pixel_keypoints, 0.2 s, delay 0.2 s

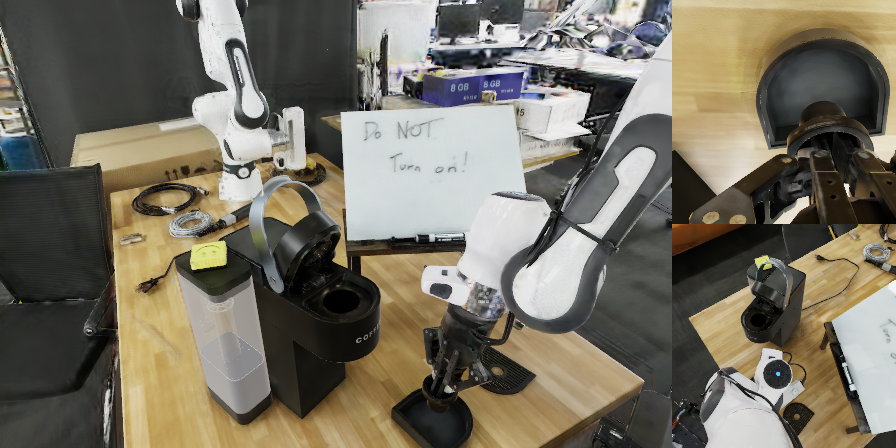R 173 276 690, -24 92 33, 48 40 -78, 11. Camera 669, -4 -87 -48

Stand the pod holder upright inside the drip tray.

R626682522588746543617793499
